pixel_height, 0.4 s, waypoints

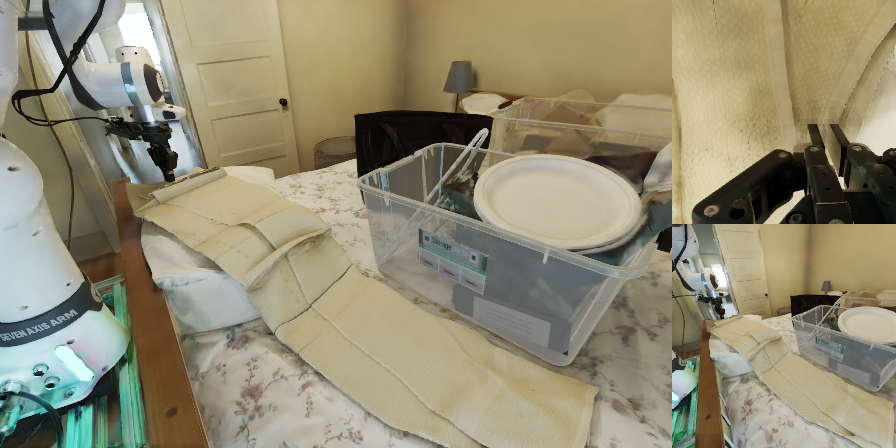R -518 374 927, 0 100 -3, -80 2 60, 11. Camera 560, -2 52 86, 100 4 0

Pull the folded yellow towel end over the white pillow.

R172174186503501500489
